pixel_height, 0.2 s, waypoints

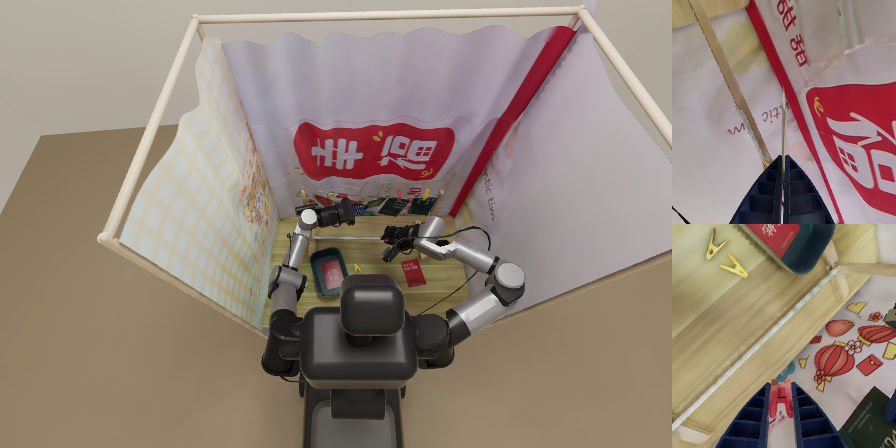R 187 1147 540, -41 85 33, -71 -52 48, 16. L 109 1122 688, 91 20 36, -29 -32 90, 2. Camera 1456, -2 88 47, 100 2 0

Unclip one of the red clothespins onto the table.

R385246276503490494484 L366207334500500500499
